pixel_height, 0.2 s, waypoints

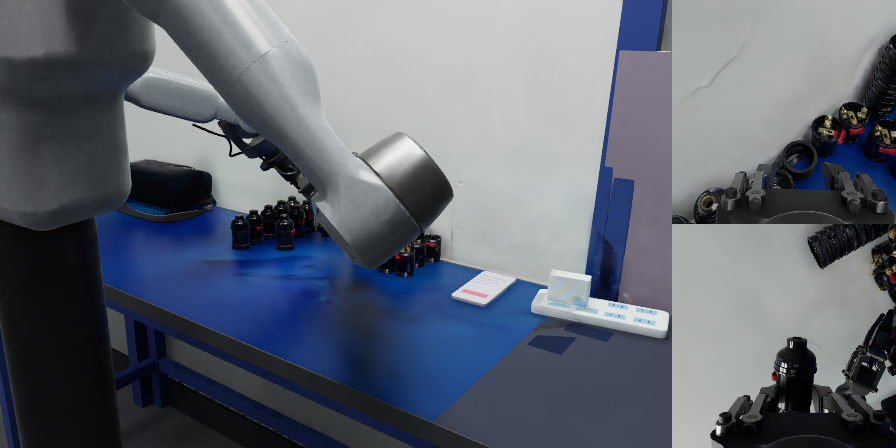R 18 271 1209, -12 -9 99, -46 89 3, 35. L -8 416 1363, 62 76 18, 29 0 -96, 48. Camera 475, 0 31 95, 100 0 0

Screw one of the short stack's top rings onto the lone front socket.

R346164204500500500486 L338220044500500500501
